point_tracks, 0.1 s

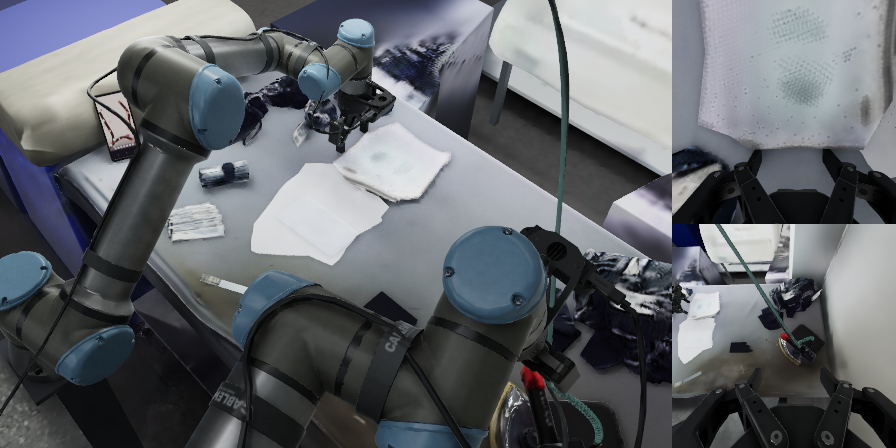R 213 142 779, 32 34 88, 68 57 -47, 88. L 39 -197 1610, 0 65 76, -62 59 -51, 88. Camera 1098, 0 -65 -76
0: (508.5, 325.1, 0.673)
1: (482.2, 317.0, 0.804)
2: (556.7, 377.3, 0.754)
10: (353.5, 103.0, 1.519)
11: (338.4, 154.3, 1.583)
12: (365.7, 130.5, 1.638)

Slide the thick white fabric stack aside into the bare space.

10: (360.5, 105.0, 1.513)
11: (344.3, 155.8, 1.578)
12: (373.2, 132.9, 1.630)
